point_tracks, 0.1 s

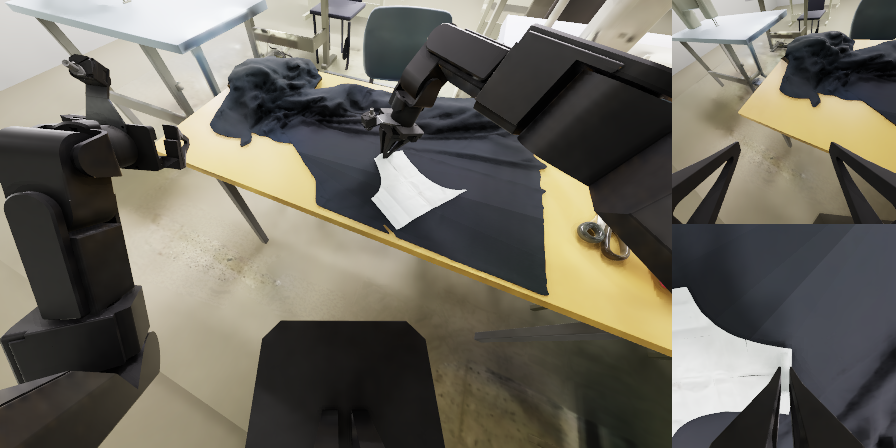R 130 -185 555, -23 58 78, -38 -79 47, 8. L -332 -156 389, -11 -47 88, 99 5 15, 99. Base. Camera 413, 0 -50 -87
0: (408.4, 106.9, 0.461)
1: (388.2, 156.7, 0.549)
2: (383.0, 149.9, 0.562)
10: (97.2, 149.8, 0.284)
11: (190.2, 142.7, 0.398)
12: (117.7, 135.5, 0.380)
base: (0.000, 0.000, 0.000)

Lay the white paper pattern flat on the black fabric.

0: (406.5, 109.2, 0.467)
1: (385.1, 157.0, 0.555)
2: (381.5, 152.2, 0.565)
10: (96.9, 149.7, 0.284)
11: (190.1, 142.6, 0.398)
12: (117.7, 135.5, 0.380)
